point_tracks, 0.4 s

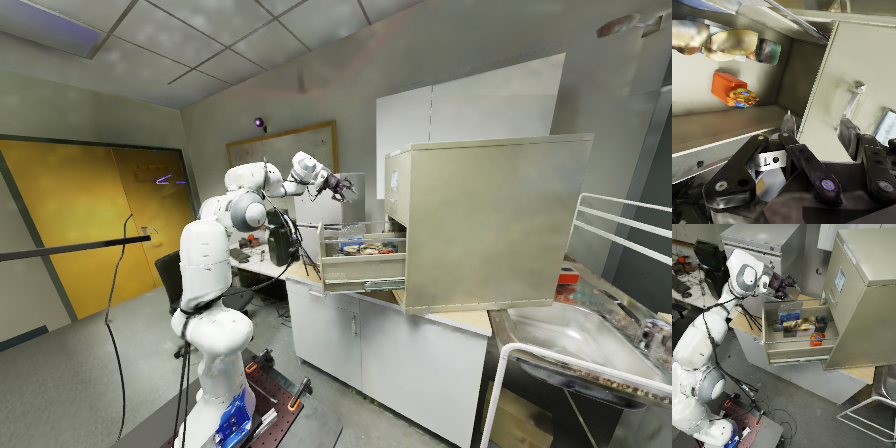R 89 -139 976, 82 56 14, 55 -83 6, 45. Camera 658, -6 -97 -24
0: (334.2, 183.7, 0.959)
1: (349.7, 202.5, 0.974)
2: (356.6, 192.1, 0.978)

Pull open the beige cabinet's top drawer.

0: (360.1, 180.2, 0.931)
1: (375.7, 198.8, 0.957)
2: (383.2, 187.9, 0.945)
